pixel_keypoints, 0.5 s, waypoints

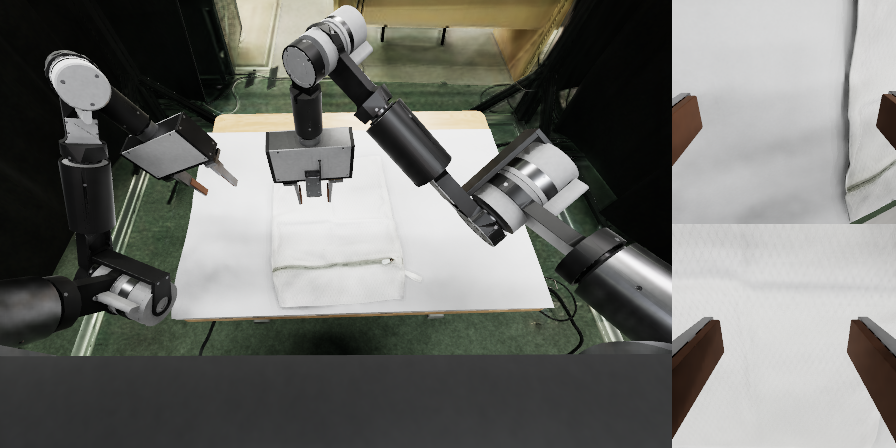R -44 -56 657, -1 50 87, -100 8 -5, 52. L -254 -83 685, 42 45 79, 91 -21 -36, 74. Base. Head 0 60. Camera 650, 1 -50 -87

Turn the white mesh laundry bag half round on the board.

R496442625511488606482491608 L336389500399434500366450500 B500500500 E500500
